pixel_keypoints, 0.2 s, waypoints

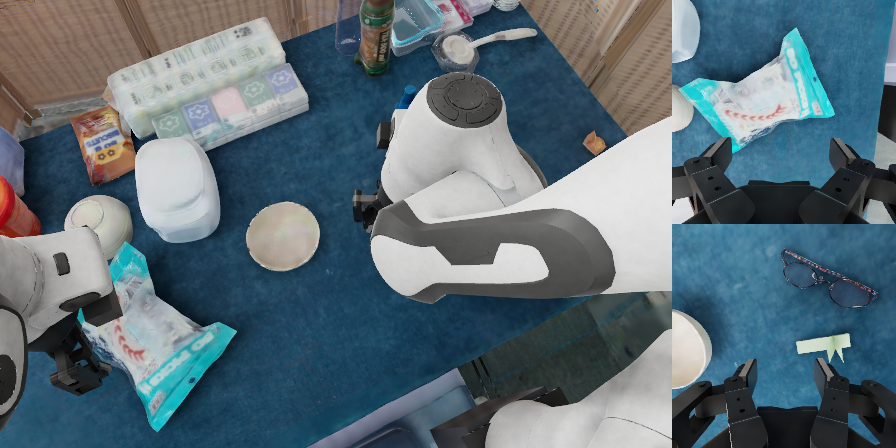R 81 1 778, -11 35 93, 99 7 9, 51. L -286 129 607, 0 39 92, 43 83 -35, 85. Camera 836, 0 -38 -92

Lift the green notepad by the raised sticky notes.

R593450505554503505598502502 L202629500
